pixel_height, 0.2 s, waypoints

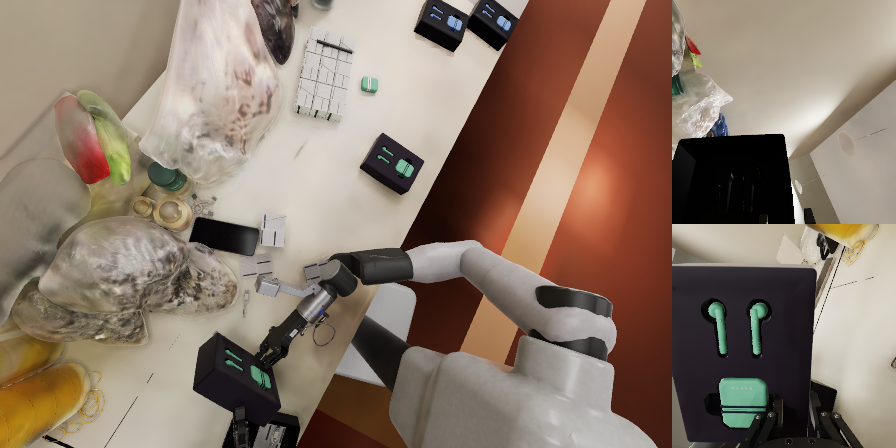R -41 653 -234, -68 9 -72, -19 94 29, 24. L -66 550 -271, -2 -30 95, 19 -94 -29, 35. Camera 782, 20 97 12, 98 -20 0

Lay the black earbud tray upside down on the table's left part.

R259361129500500500476 L241405232500500500465
